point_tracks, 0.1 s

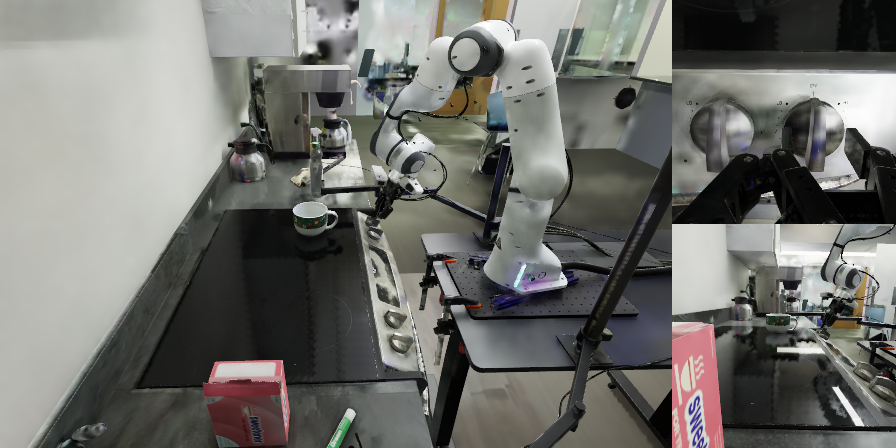R 147 -20 1349, -46 77 44, -3 -51 86, 42. Camera 670, 0 -87 -50
0: (391.6, 193.1, 1.297)
1: (375.8, 222.9, 1.322)
2: (373.7, 214.8, 1.376)

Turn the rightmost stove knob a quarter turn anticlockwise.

0: (391.3, 193.3, 1.296)
1: (374.8, 220.4, 1.338)
2: (374.1, 217.6, 1.357)
